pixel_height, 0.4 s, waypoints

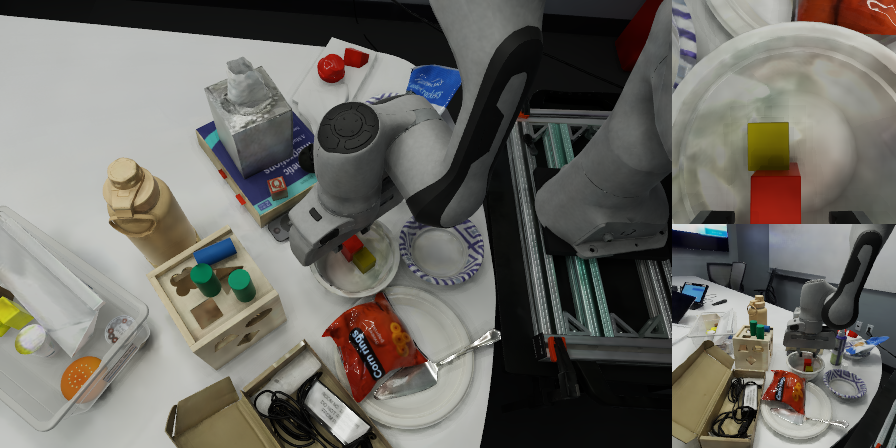R 29 697 332, 4 100 -1, -80 3 -59, 43. Camera 777, 1 89 45, 100 -1 0

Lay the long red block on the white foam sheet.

R352244043500500500501
